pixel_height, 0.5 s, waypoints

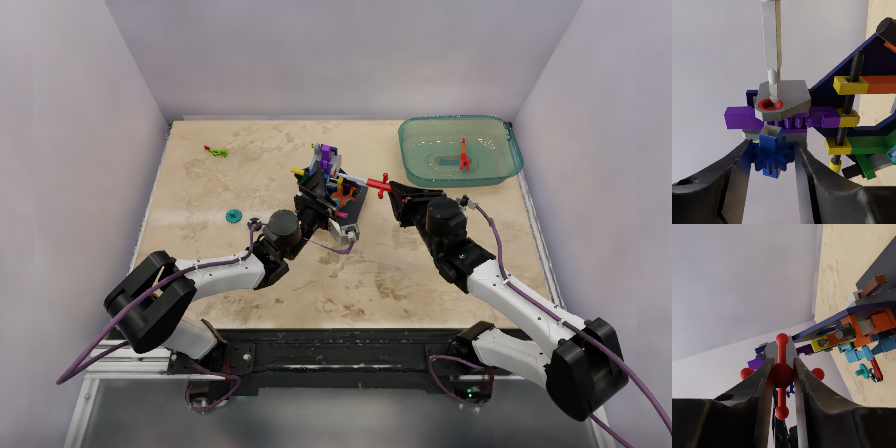R 138 716 490, -21 28 94, -9 95 -30, 18. L -32 714 511, 55 0 84, -1 100 1, 35. Camera 954, 0 87 48, 100 0 0

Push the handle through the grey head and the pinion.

R396188239501500500482 L322178240500500500465
